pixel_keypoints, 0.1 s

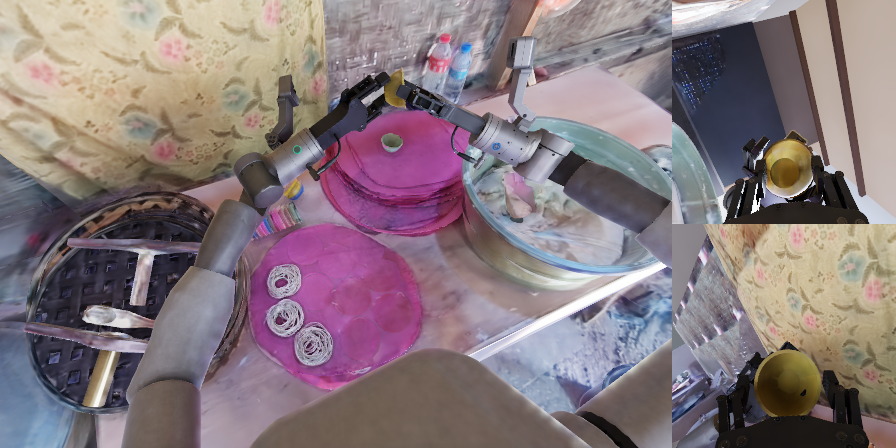R 111 -220 554, -90 -43 -4, 18 -47 86, 70. L 78 -221 561, 81 -59 -5, -24 -25 -94, 44. Camera 711, 0 -56 -83

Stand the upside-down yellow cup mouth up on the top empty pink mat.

R633346500568302511568294491 L489366500545284505549316496
